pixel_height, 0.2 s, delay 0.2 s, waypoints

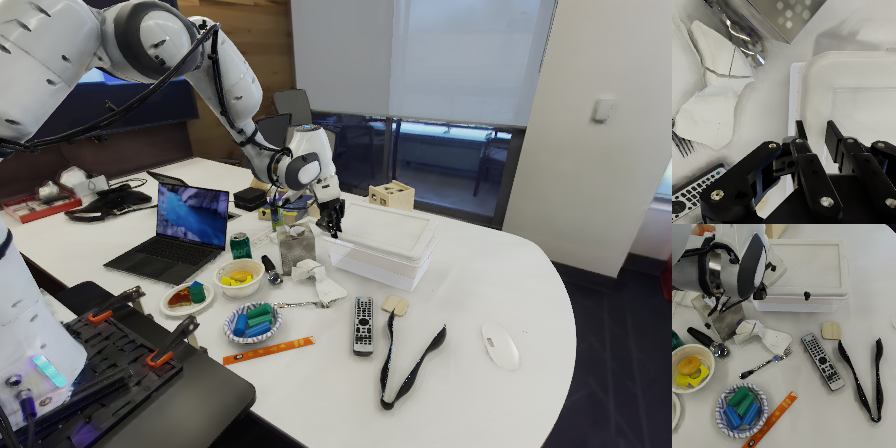R -9 486 901, 18 97 18, 51 -25 82, 23. Camera 642, -1 45 89, 100 2 0

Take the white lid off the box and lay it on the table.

R335228171497497501477
